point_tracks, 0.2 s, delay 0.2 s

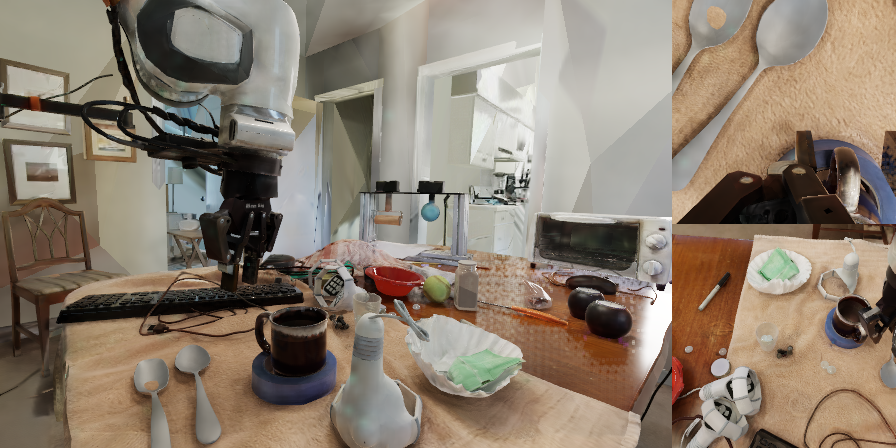R -129 74 443, -15 98 12, 39 -5 92, 35. Camera 242, 2 -100 -9
0: (250.7, 190.2, 0.429)
1: (225.9, 283.3, 0.418)
2: (252.9, 274.8, 0.469)

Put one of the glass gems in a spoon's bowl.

0: (272.2, 206.5, 0.484)
1: (259.7, 291.0, 0.469)
2: (272.4, 281.5, 0.522)
